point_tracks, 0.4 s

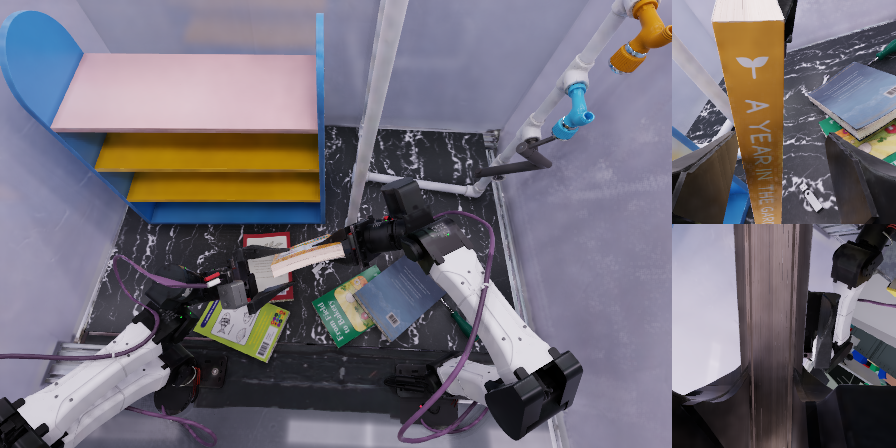R -26 51 667, -85 18 49, 24 97 7, 21. L -99 86 680, 98 -21 1, 21 98 1, 65. Camera 903, 2 -44 -90
0: (379.2, 240.7, 0.608)
1: (320.0, 240.2, 0.665)
2: (325.2, 260.4, 0.668)
10: (226.7, 280.3, 0.678)
11: (290.7, 288.5, 0.680)
12: (281.7, 246.7, 0.679)

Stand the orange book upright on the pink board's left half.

0: (379.1, 241.1, 0.608)
1: (321.2, 245.7, 0.666)
2: (323.8, 255.6, 0.667)
10: (230.0, 275.1, 0.663)
11: (292.2, 268.9, 0.660)
12: (287.5, 251.2, 0.658)
